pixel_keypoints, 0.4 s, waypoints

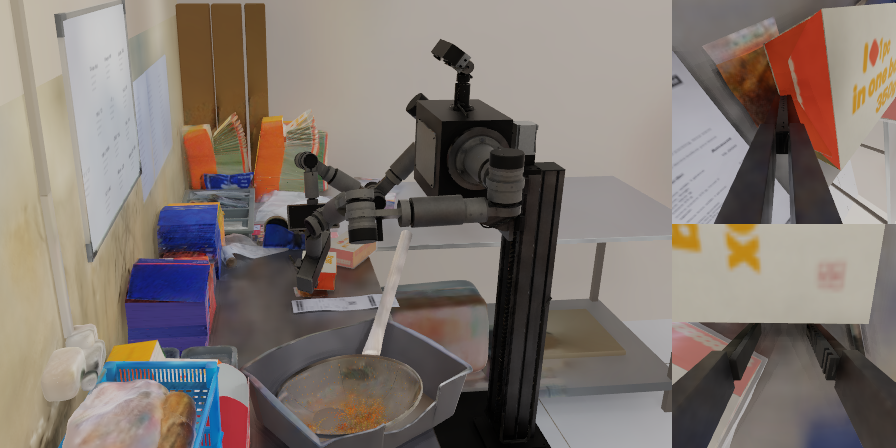R -63 108 2192, 6 99 14, -100 6 2, 39. L -60 174 2006, 0 55 84, 31 -79 52, 0. Camera 885, 0 -94 -34

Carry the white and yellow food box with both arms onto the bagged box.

R478493497488549496472550496 L478555502480581502478590502
